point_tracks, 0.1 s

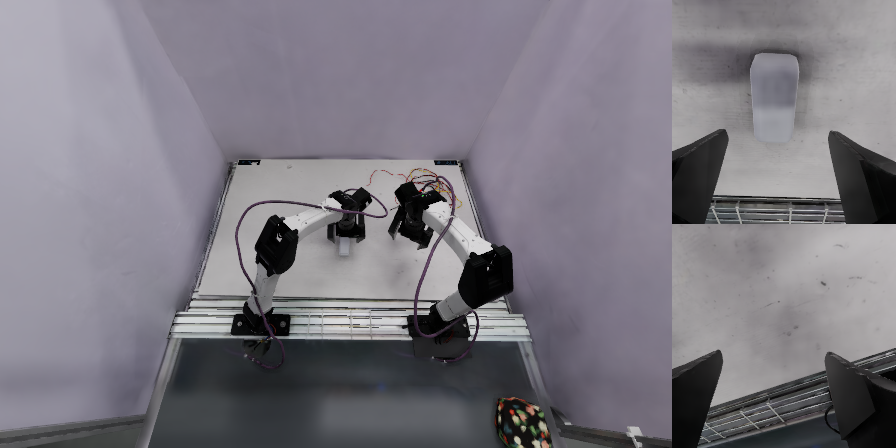R 251 58 943, 16 33 93, 89 37 -28, 84. L 38 58 1022, 2 31 95, 100 0 -2, 84. Camera 966, -3 -53 -85
0: (410.6, 230.2, 0.831)
1: (393.1, 234.9, 0.957)
2: (421.3, 246.4, 0.928)
10: (346.4, 229.9, 0.908)
11: (359.6, 239.0, 1.021)
12: (332.3, 239.1, 1.023)

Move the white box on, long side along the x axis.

0: (410.5, 230.2, 0.831)
1: (393.0, 234.9, 0.957)
2: (421.3, 246.4, 0.928)
10: (345.6, 230.5, 0.913)
11: (359.0, 239.8, 1.025)
12: (331.9, 239.3, 1.028)
